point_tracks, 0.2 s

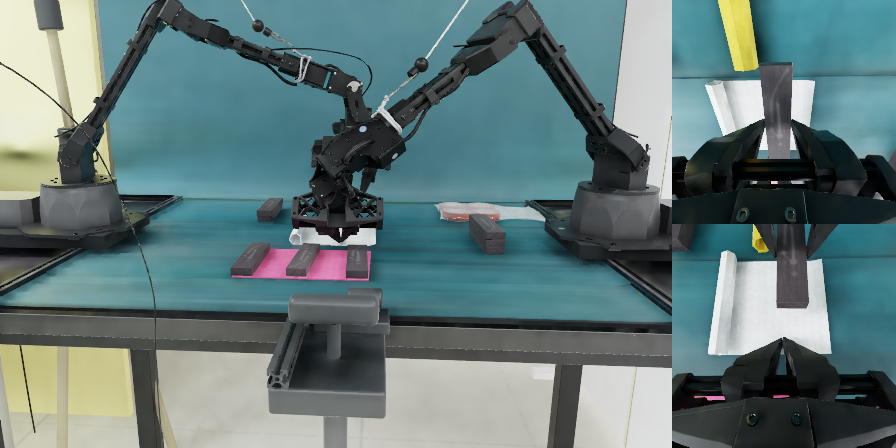R 8 22 975, 5 50 86, 100 2 -6, 0. L 26 -48 1062, -2 97 23, 100 4 -7, 32. Camera 265, 0 -97 -23
0: (337.7, 199.9, 0.872)
1: (335.0, 236.3, 0.976)
2: (346.2, 236.5, 0.974)
10: (351.3, 136.8, 1.035)
11: (362.9, 199.8, 1.061)
12: (336.1, 198.8, 1.064)

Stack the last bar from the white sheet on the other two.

0: (339.0, 204.2, 0.873)
1: (336.6, 240.8, 0.977)
2: (347.9, 240.9, 0.976)
10: (320.5, 127.9, 1.080)
11: (329.7, 188.1, 1.107)
12: (312.5, 188.0, 1.109)
